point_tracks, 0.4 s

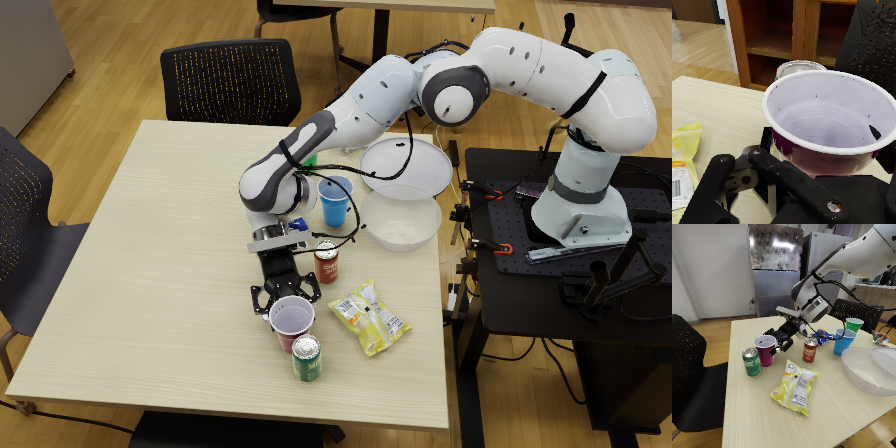R -88 213 1146, 28 89 -36, -95 22 -20, 81. Camera 1077, 0 -66 -75
0: (279.7, 273.2, 1.188)
1: (317.0, 320.3, 1.156)
2: (269.9, 332.7, 1.135)

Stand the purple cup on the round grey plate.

0: (278.6, 273.8, 1.186)
1: (316.2, 320.6, 1.152)
2: (268.6, 333.2, 1.132)
